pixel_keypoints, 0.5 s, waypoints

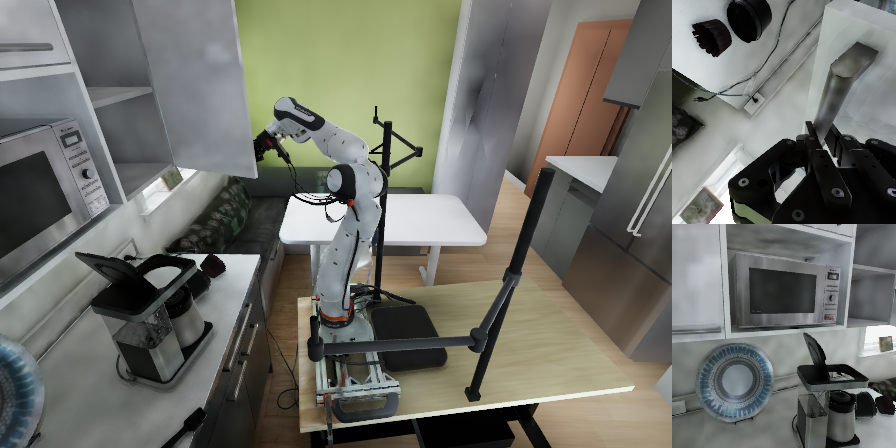R -391 -253 1308, -77 63 0, -25 -30 -92, 17. Camera 976, 0 -87 -50

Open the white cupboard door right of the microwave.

R428381500406411493404408504
